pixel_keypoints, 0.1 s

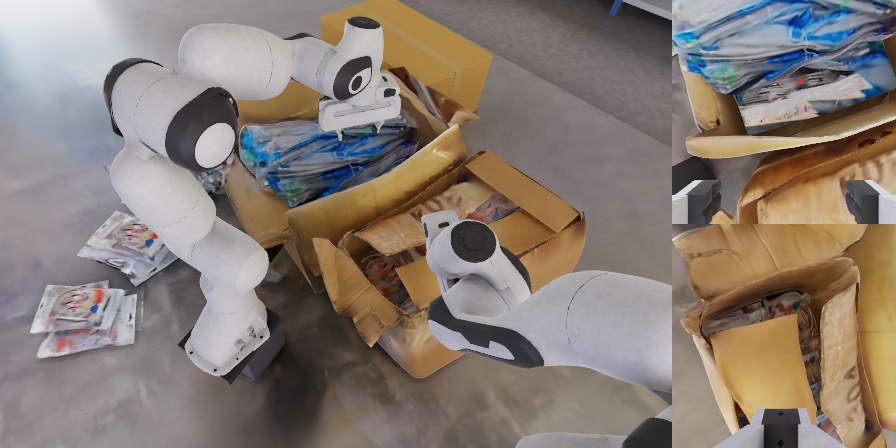R 223 87 953, 3 21 98, -22 -95 21, 0. L 58 -233 1101, 0 63 78, 95 -24 19, 76. Camera 1257, 0 -62 -78

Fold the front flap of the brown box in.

R585589477581599480576587480 L525303500541358501504369499
